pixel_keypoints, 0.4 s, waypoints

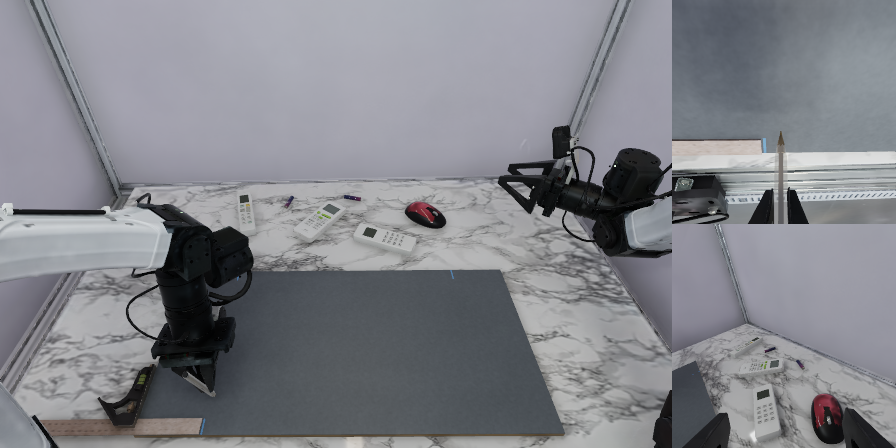R 320 -89 781, -82 -37 44, 56 -39 73, 68. L -189 232 623, 7 92 39, 100 -8 2, 7. Camera 656, -1 -76 -65

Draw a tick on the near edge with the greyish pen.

R743461500667440497679417503 L391638462416714512402715512
